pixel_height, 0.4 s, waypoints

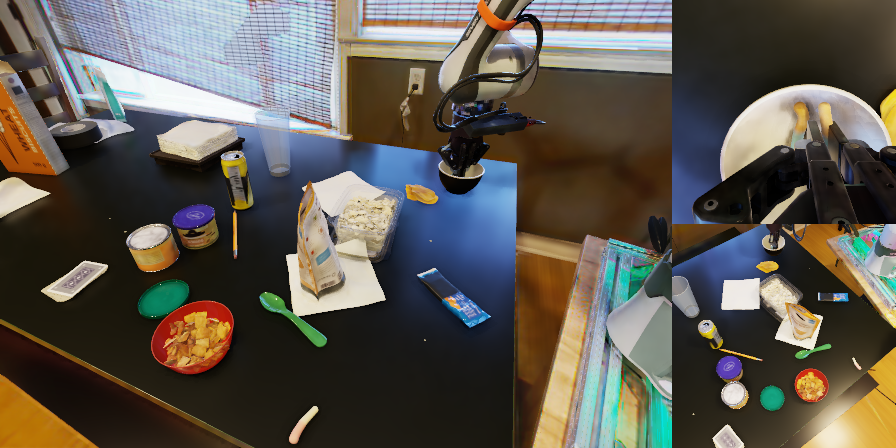R 305 428 777, 0 100 -2, -96 -1 -27, 9. Camera 479, -2 59 80, 100 3 0

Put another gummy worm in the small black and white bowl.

R457177042502500500514
